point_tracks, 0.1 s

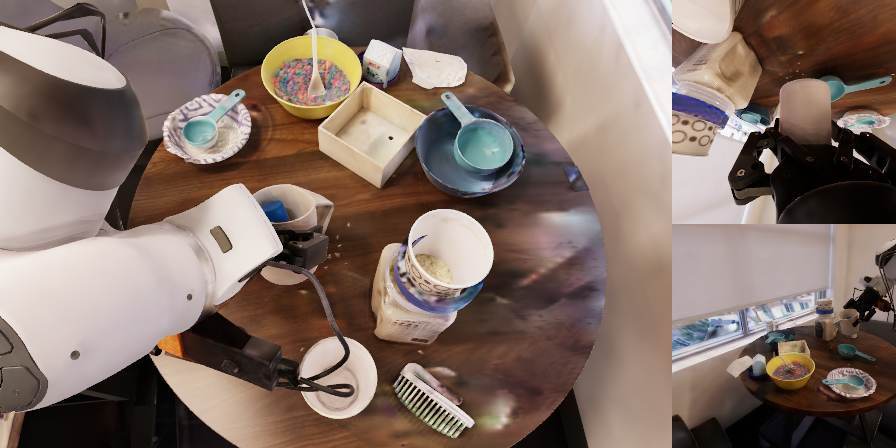R -60 3 530, 35 -19 92, -93 -22 31, 80. Camera 619, 1 -46 -89
0: (232.0, 250.7, 0.420)
1: (324.7, 235.8, 0.515)
2: (252.7, 217.5, 0.545)

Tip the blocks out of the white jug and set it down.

0: (261.2, 196.2, 0.416)
1: (330.8, 200.5, 0.520)
2: (286.7, 193.8, 0.539)
